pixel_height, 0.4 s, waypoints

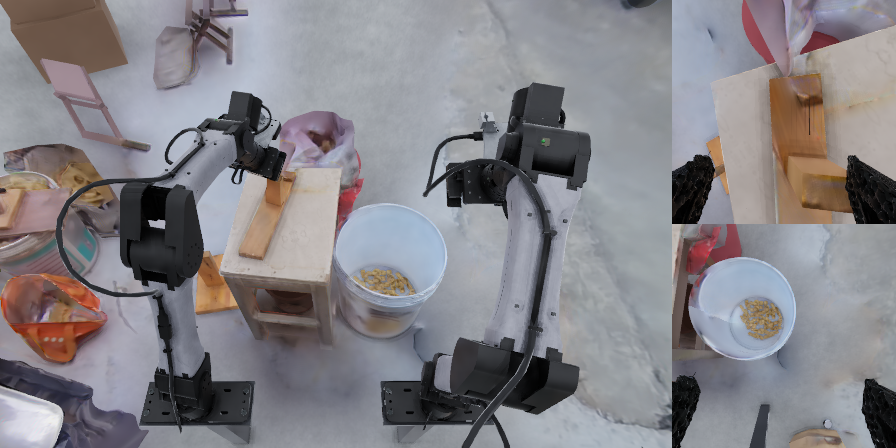R 241 540 438, 3 87 49, 100 -2 -1, 94. L -176 722 668, 10 86 50, 95 7 -31, 77. Camera 1296, -1 82 57, 100 1 0

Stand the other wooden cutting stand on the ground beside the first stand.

R480192756 L272180556503497499499
